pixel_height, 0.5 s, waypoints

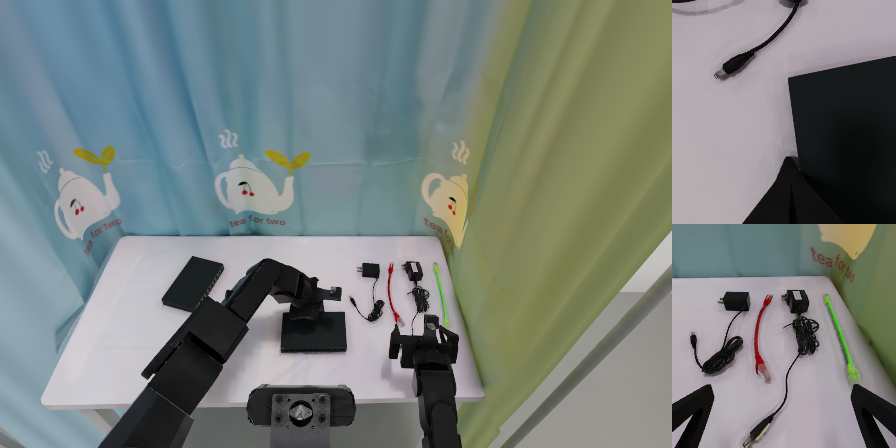R 212 820 499, 2 35 94, 100 0 -2, 99. L -17 887 592, 47 87 15, -10 22 -97, 0. Camera 901, 2 70 72, 100 -3 0

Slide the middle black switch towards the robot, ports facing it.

L323318017499507500500
